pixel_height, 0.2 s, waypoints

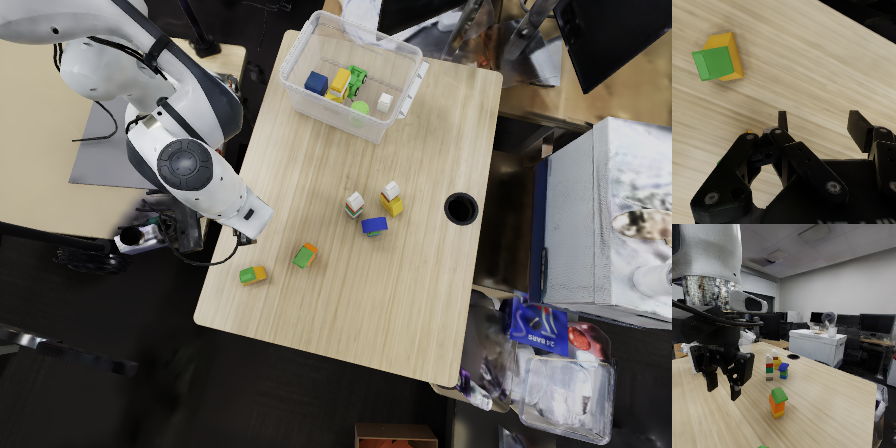R -194 740 173, 0 100 1, -20 -1 98, 60. Camera 876, 0 98 22, 100 0 0

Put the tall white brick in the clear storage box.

R251248126498500500499
